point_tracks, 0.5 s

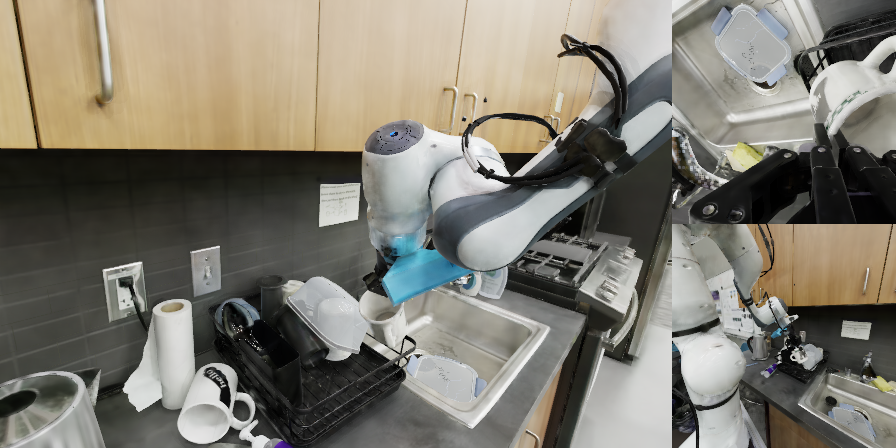R 121 135 631, 16 71 69, -93 35 -14, 7. Camera 529, 5 -97 -25
0: (398.3, 254.5, 0.548)
1: (406.6, 292.7, 0.633)
2: (393.7, 298.1, 0.629)

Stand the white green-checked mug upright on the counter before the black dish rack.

0: (404.1, 252.4, 0.537)
1: (409.6, 292.3, 0.621)
2: (400.0, 296.6, 0.618)
